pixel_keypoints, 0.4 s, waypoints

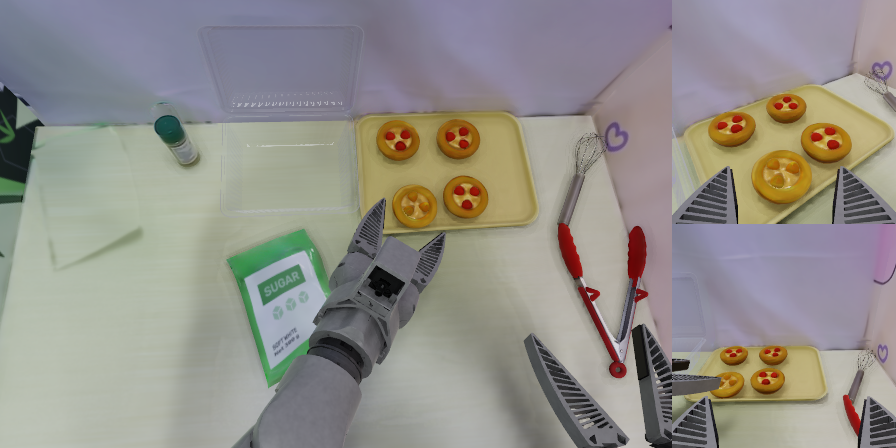R 281 129 454, -10 -78 62, 99 -5 10, 119. L 103 1 574, 42 -54 73, 85 51 -11, 85. Camera 625, 6 -30 -95

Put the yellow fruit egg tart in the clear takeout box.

R812853500694680501804665499 L557522626607502624549445625
